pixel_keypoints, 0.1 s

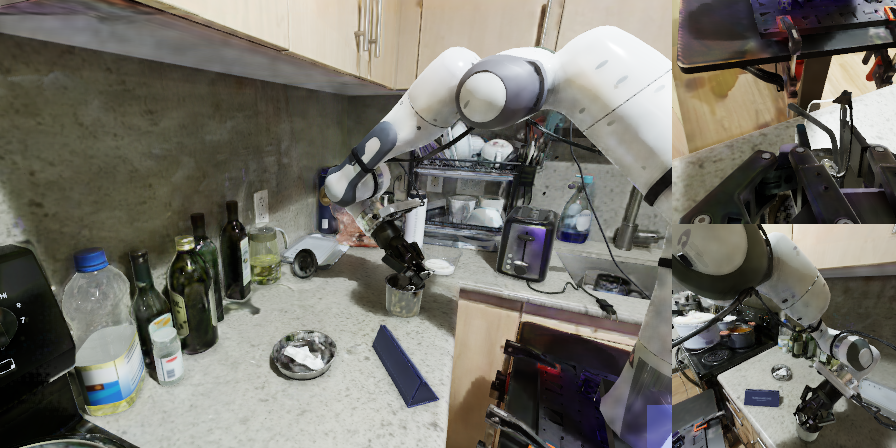R 212 131 813, 56 74 -38, -70 18 -69, 31. Camera 485, 2 -95 -31

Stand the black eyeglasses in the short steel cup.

R553531512588582519572593502
